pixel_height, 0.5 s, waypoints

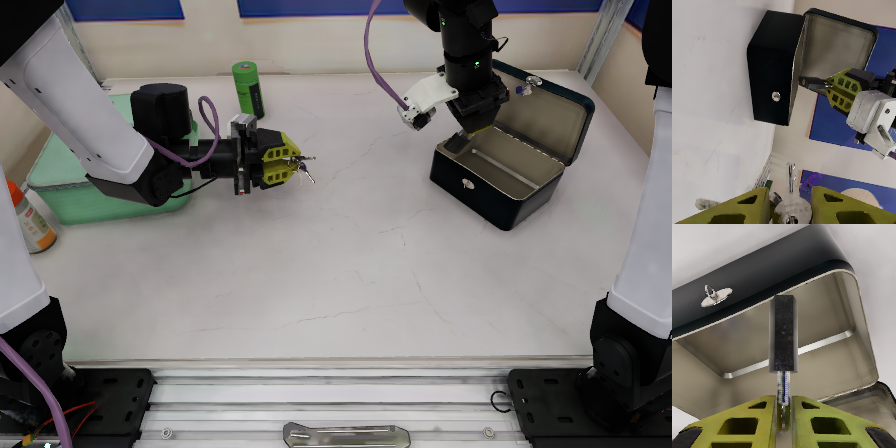R 196 348 510, 28 95 15, -23 -9 97, 4. L -74 376 478, 96 17 21, 14 -98 17, 16. Camera 477, -2 74 67, 100 3 0

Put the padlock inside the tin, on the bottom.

R476130114501501499496 L294158100500500500484
